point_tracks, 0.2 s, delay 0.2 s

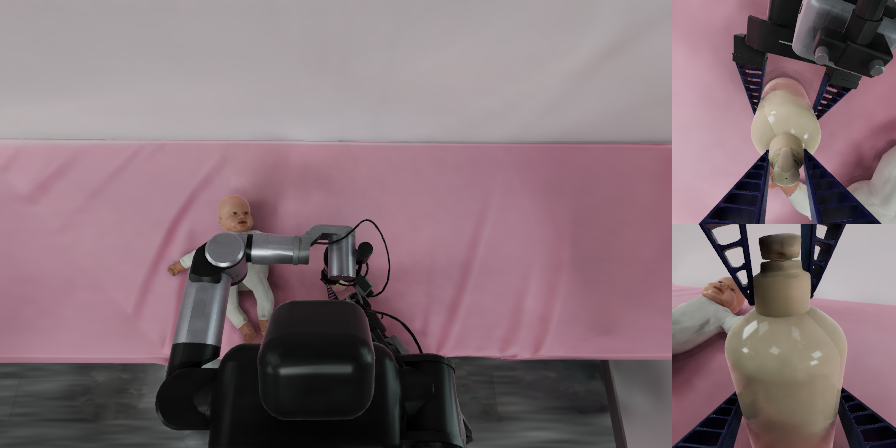R 4 176 1180, -53 -76 37, 85 -50 18, 73. L 4 150 1099, 0 34 94, -69 68 -24, 31. Camera 1236, 0 -34 -94
0: (356.9, 307.7, 1.135)
1: (325.2, 284.3, 1.172)
2: (349.0, 269.6, 1.189)
10: (337.7, 263.5, 0.986)
11: (331.7, 278.3, 1.093)
12: (343.0, 266.6, 1.105)

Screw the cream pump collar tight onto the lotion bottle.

0: (356.9, 307.6, 1.135)
1: (322.0, 286.2, 1.170)
2: (352.1, 267.7, 1.191)
10: (337.8, 263.7, 0.986)
11: (335.1, 274.9, 1.096)
12: (339.6, 270.3, 1.101)
